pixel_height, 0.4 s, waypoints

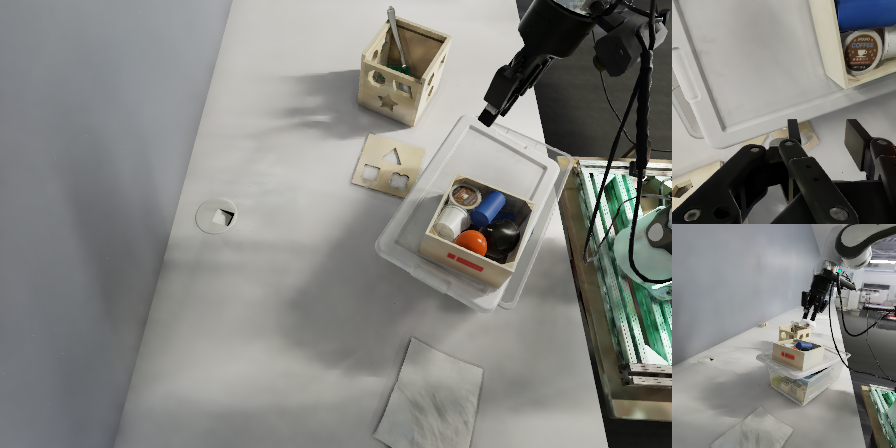R 237 465 419, -21 97 -13, -70 -24 -68, 39. Camera 723, 1 89 45, 100 -1 0

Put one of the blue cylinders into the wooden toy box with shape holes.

R513145252492560498501
